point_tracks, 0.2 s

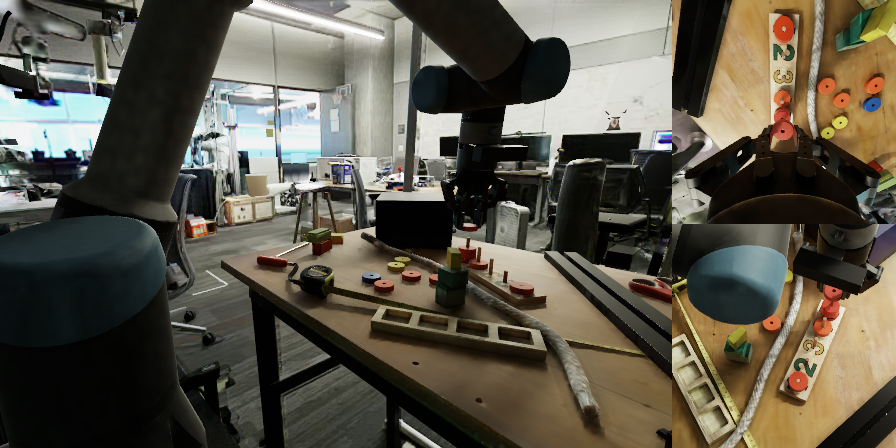R 275 -9 710, 0 95 32, -98 6 -19, 33. Camera 250, -2 -98 -21
0: (476.7, 161.4, 0.672)
1: (480.3, 219.0, 0.715)
2: (457.2, 220.5, 0.705)

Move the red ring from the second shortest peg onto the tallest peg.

0: (475.8, 161.8, 0.675)
1: (472.5, 219.6, 0.715)
2: (463.7, 220.1, 0.711)
